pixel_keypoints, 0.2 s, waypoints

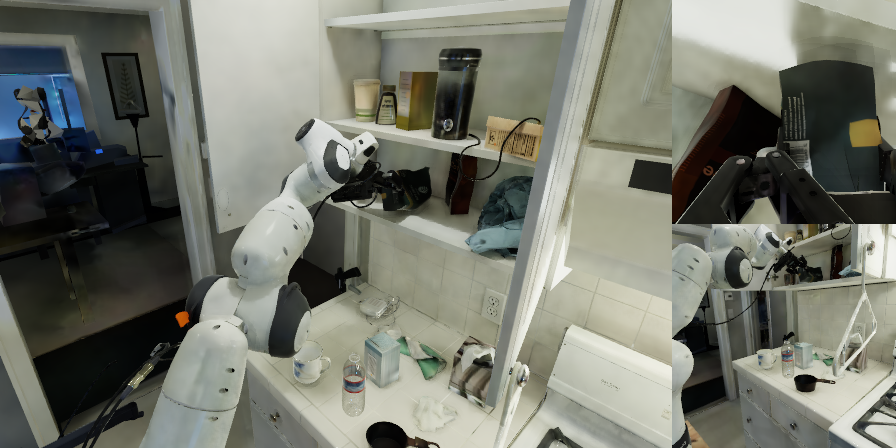R 167 -90 1120, 71 39 59, -65 5 75, 56. Camera 895, 0 -92 -39

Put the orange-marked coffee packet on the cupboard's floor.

R530425499564453510552455488
